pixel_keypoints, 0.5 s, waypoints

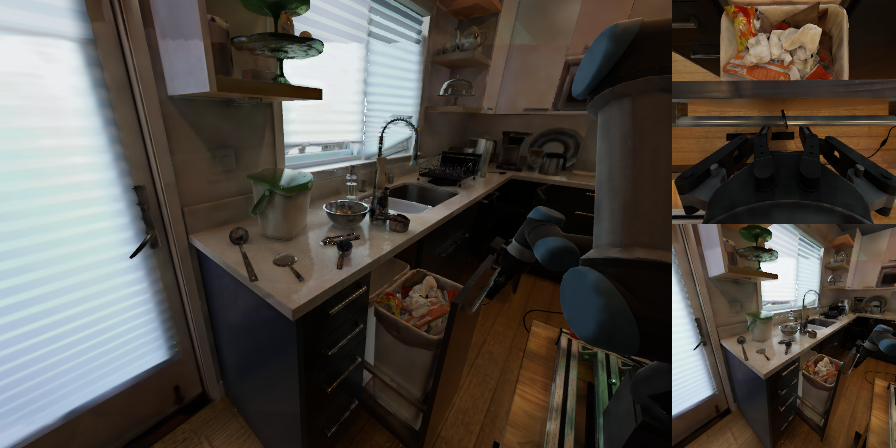R 511 219 867, -21 83 51, 68 -25 69, 44. Camera 432, 2 -93 -37

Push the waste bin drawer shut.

R664554526641599528647587527
